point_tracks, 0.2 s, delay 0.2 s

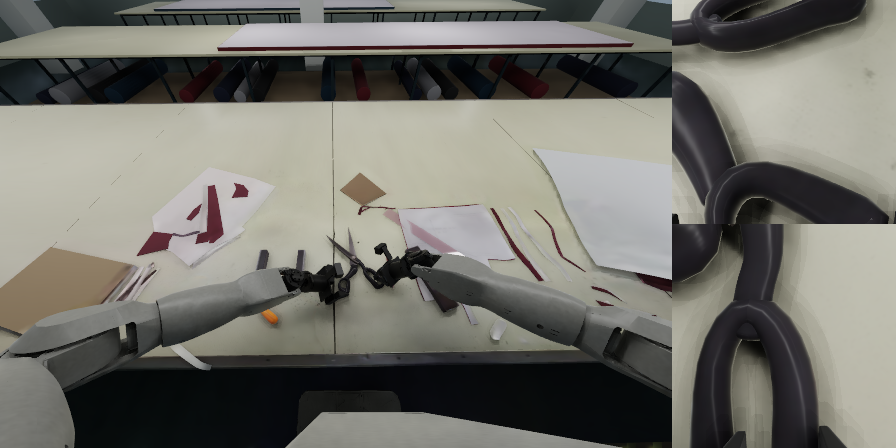R 159 193 808, -48 36 80, 72 -37 59, 26. L 24 223 788, 78 22 59, 25 75 -61, 77. Base. Head 0 51. Camera 772, 0 -63 -78
0: (401.5, 269.4, 0.712)
1: (374.7, 278.6, 0.795)
2: (382.0, 272.4, 0.822)
10: (315.0, 283.2, 0.717)
11: (346.3, 297.6, 0.758)
12: (339.0, 273.2, 0.817)
base: (0.000, 0.000, 0.000)
head: (0.000, 0.892)

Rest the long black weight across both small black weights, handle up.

0: (401.7, 269.3, 0.712)
1: (375.0, 278.4, 0.796)
2: (382.2, 272.3, 0.822)
10: (314.9, 283.9, 0.715)
11: (346.5, 298.5, 0.755)
12: (339.2, 273.6, 0.815)
